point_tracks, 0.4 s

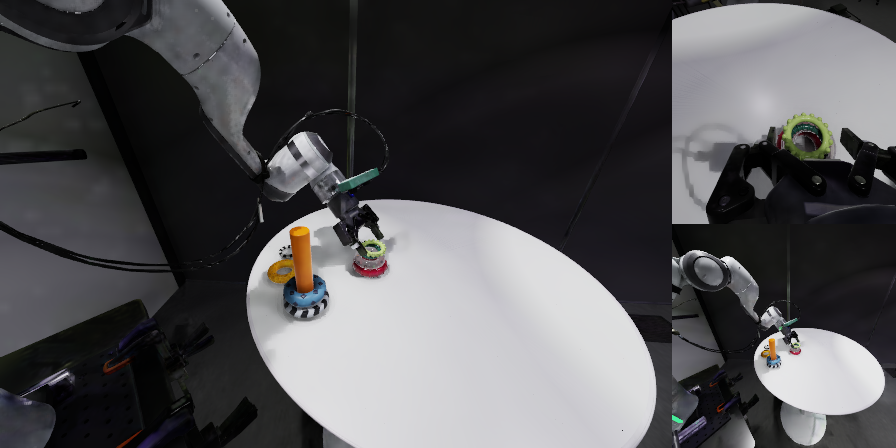R 100 60 627, 59 81 -3, -58 40 -71, 88. Camera 428, -2 -88 -48
0: (347.2, 209.8, 0.630)
1: (383.2, 237.7, 0.665)
2: (363.8, 256.8, 0.588)

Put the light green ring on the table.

0: (347.2, 209.7, 0.631)
1: (383.2, 237.5, 0.665)
2: (363.7, 256.8, 0.589)
